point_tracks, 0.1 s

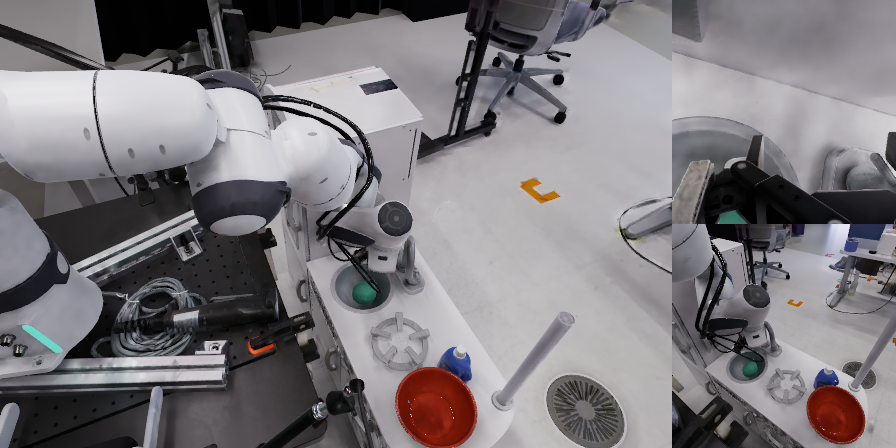R 102 59 1191, -4 20 98, 78 -61 16, 88. Camera 965, 0 -67 -74
0: (380.6, 238.7, 1.073)
1: (358.8, 258.8, 1.182)
2: (389.7, 233.8, 1.199)

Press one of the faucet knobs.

0: (379.9, 242.0, 1.084)
1: (359.5, 262.7, 1.193)
2: (388.9, 236.6, 1.210)
